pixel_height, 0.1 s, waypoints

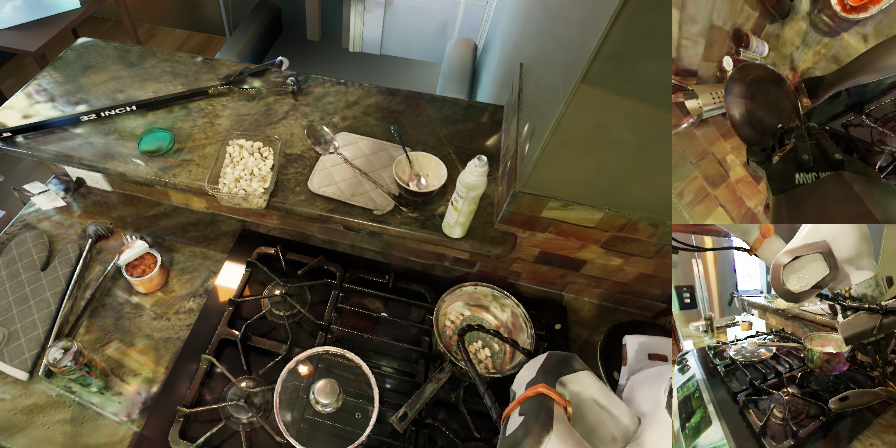R 479 733 180, 36 91 23, -76 42 -49, 3. Camera 896, 1 80 60, 100 -1 0

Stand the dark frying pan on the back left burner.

R597389216499500500497
